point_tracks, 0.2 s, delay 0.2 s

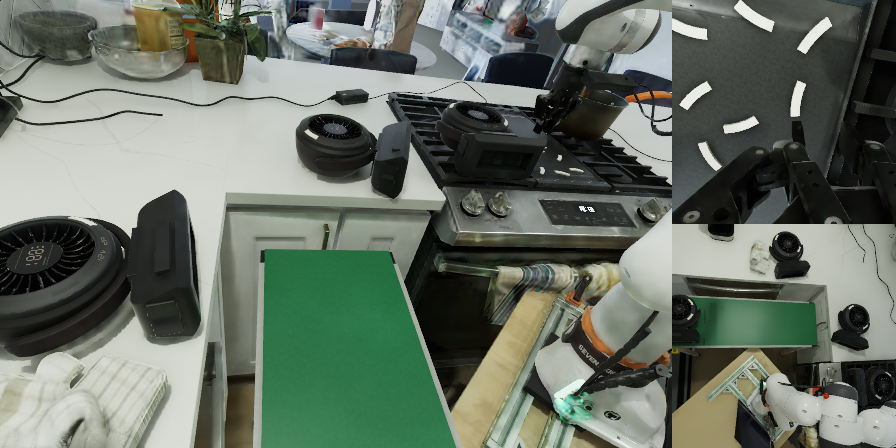R 563 -259 992, -16 75 64, -94 7 -32, 33. Camera 486, 15 -76 -63
0: (568.8, 84.8, 0.915)
1: (550.8, 128.8, 1.001)
2: (536.1, 128.6, 0.984)

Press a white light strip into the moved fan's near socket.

0: (558.6, 109.2, 0.961)
1: (543.9, 150.4, 1.042)
2: (527.9, 149.2, 1.031)
